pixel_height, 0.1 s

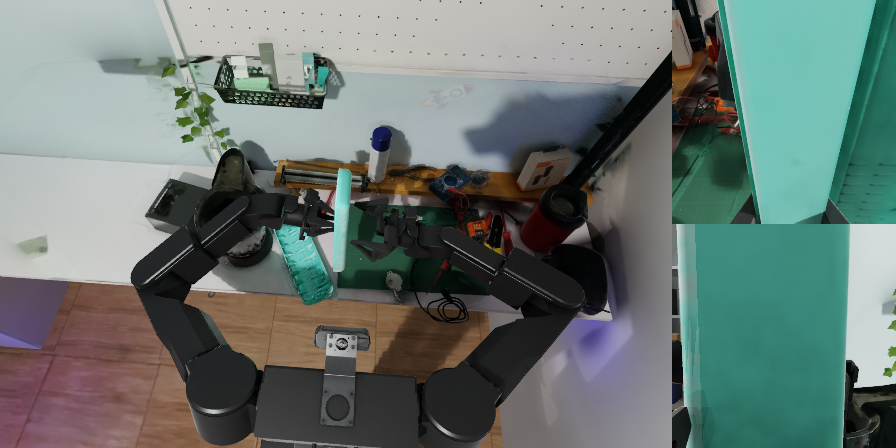R 54 819 480, -94 -33 9, 10 -1 99, 98. L 12 863 506, 97 24 -7, -8 0 -100, 24. Camera 1149, 0 86 50, 100 0 0

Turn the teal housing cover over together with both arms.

R355225331500497501502 L339223286500500500476
